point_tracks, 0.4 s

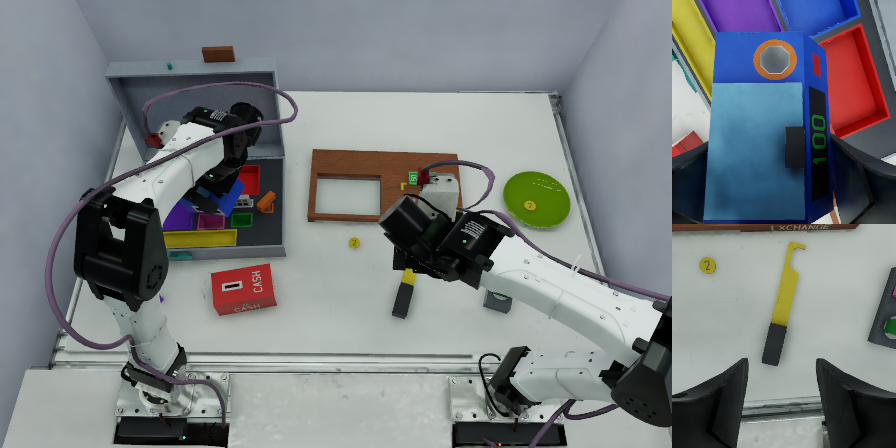R 152 52 866, 6 -16 99, 100 6 -5, 54. L -246 -67 975, -53 17 83, 36 -84 41, 76. Camera 976, 0 -49 -87
0: (430.8, 270.9, 0.748)
1: (400.9, 252.3, 0.868)
2: (442.9, 255.0, 0.864)
10: (233.7, 174.9, 0.875)
11: (223.3, 171.2, 0.994)
12: (200.9, 210.4, 0.955)

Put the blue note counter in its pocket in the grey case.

0: (430.8, 270.8, 0.748)
1: (400.7, 252.2, 0.868)
2: (443.2, 254.9, 0.864)
10: (213.7, 165.0, 0.920)
11: (184.3, 168.8, 1.015)
12: (173.6, 202.4, 0.974)
